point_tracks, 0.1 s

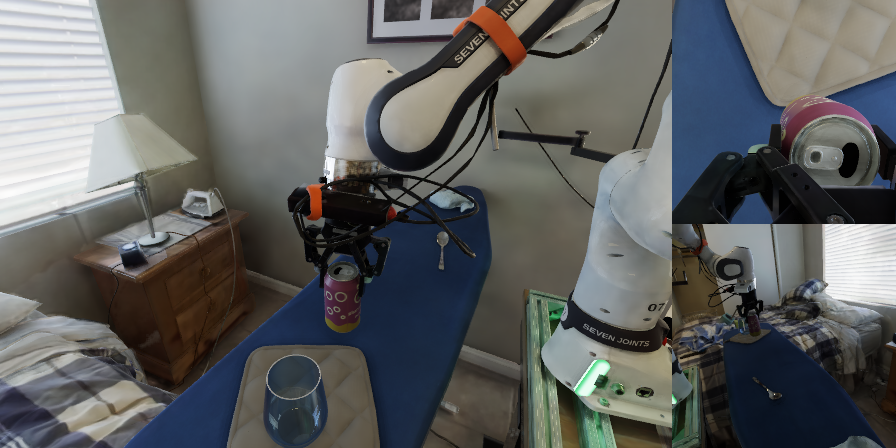R 11 106 563, -8 95 30, -95 -16 27, 64. Camera 454, -1 -90 -43
0: (348.5, 218.9, 0.526)
1: (366.3, 292.0, 0.551)
2: (319.2, 281.5, 0.574)

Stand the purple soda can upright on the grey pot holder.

0: (335.3, 231.7, 0.502)
1: (342.1, 305.2, 0.531)
2: (316.7, 299.0, 0.543)
